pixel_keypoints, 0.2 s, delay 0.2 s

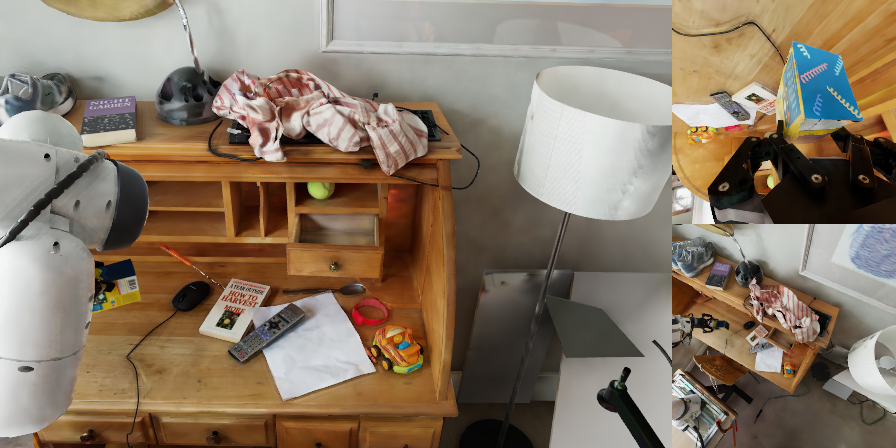R -483 110 1192, 53 25 81, -58 -59 56, 63. Camera 983, 1 -81 -58

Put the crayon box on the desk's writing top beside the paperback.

R201605549257627554250609535
